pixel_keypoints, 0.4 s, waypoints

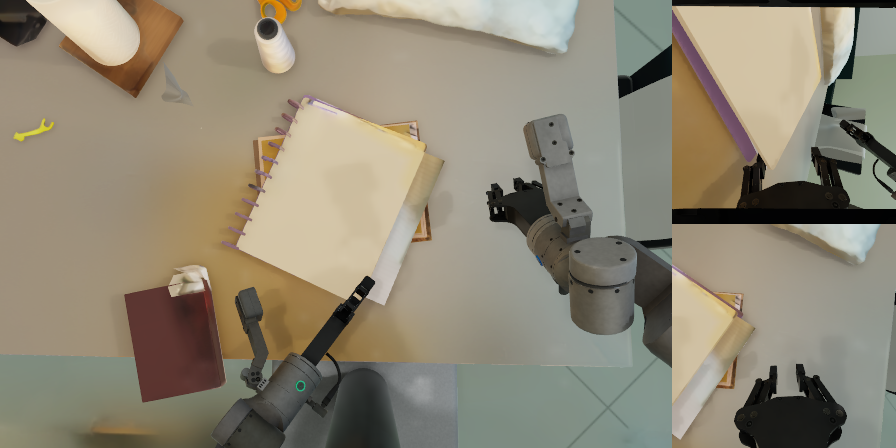R 242 -50 747, -7 -43 90, 97 -23 -3, 25. L 36 103 796, 57 -65 50, 24 -45 -86, 60. Camera 861, -5 -9 -99

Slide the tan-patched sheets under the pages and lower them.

R706502500653453500687441500 L466717496521609494507636499
